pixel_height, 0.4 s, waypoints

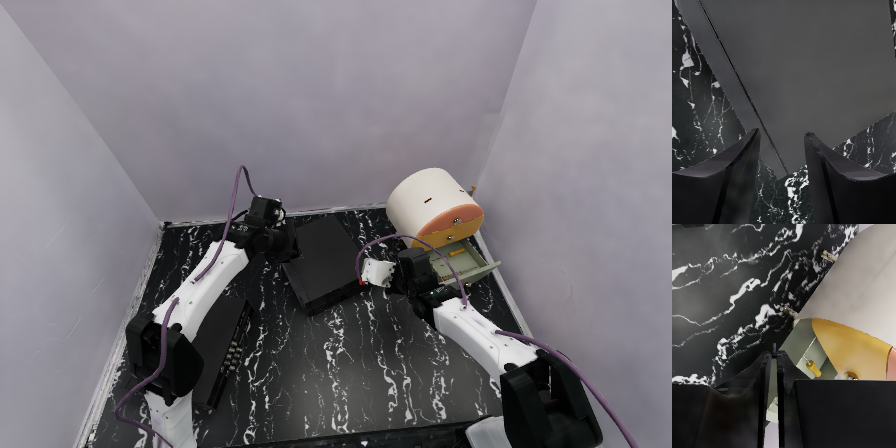R 170 745 463, -17 65 74, 21 -71 67, 4. L -138 701 497, 24 79 56, 94 -34 7, 37. Camera 873, -2 76 65, 100 3 0

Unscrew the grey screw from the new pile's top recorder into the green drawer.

R430263142478489494496 L268268172501501502512
